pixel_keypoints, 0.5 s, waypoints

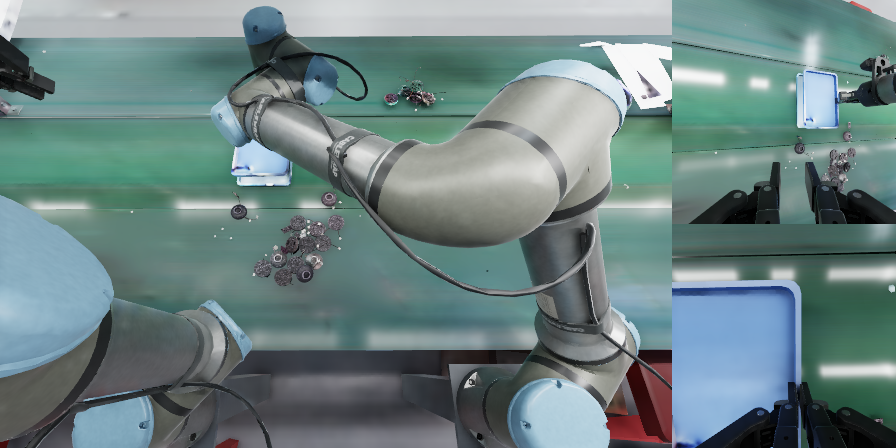R -124 -220 843, 2 40 91, 100 -1 -2, 6. L -469 -216 509, 39 14 91, 91 -17 -37, 26. Camera 759, 0 -40 -91

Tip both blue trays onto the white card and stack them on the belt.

R448342552451388545458388545 L113221500213291502199303498
